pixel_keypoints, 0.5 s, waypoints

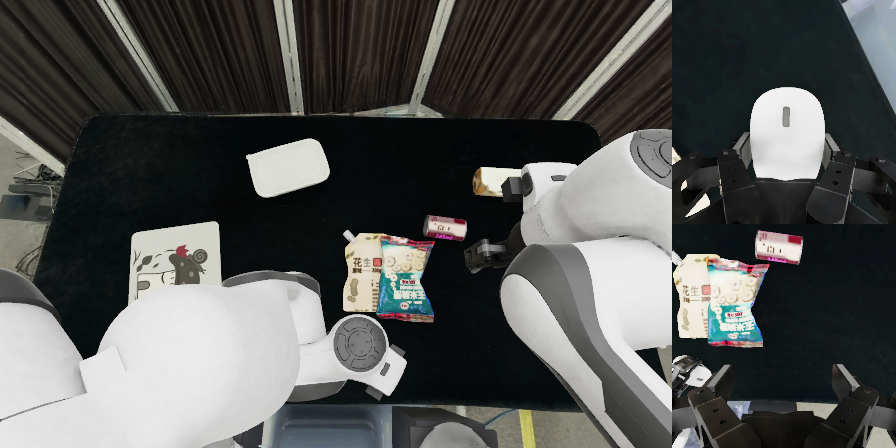R 266 67 601, -1 36 93, 100 0 1, 85. L 29 274 791, -1 36 93, -53 79 -31, 58. Camera 853, 1 -36 -93

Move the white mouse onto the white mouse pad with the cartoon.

R704527500631563500698563500 L514682430507701448517675433
